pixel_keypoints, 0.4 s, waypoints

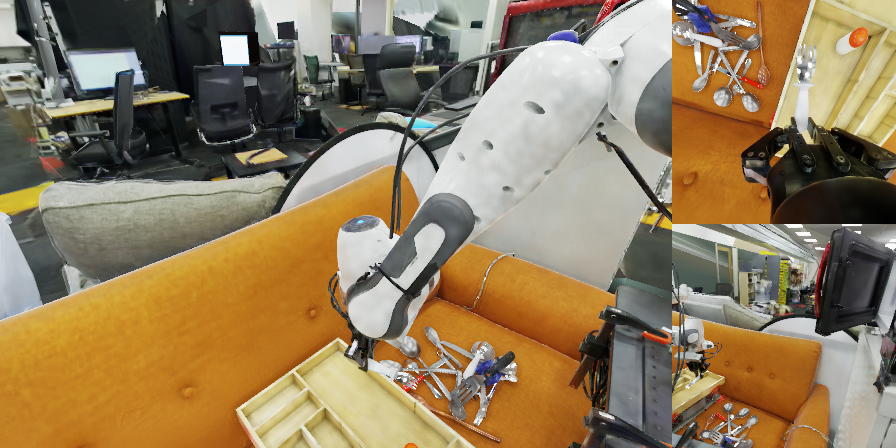R 66 301 735, 7 88 47, -52 44 -73, 24. Camera 848, -3 -87 -49

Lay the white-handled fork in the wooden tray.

R520677523525729507521739531
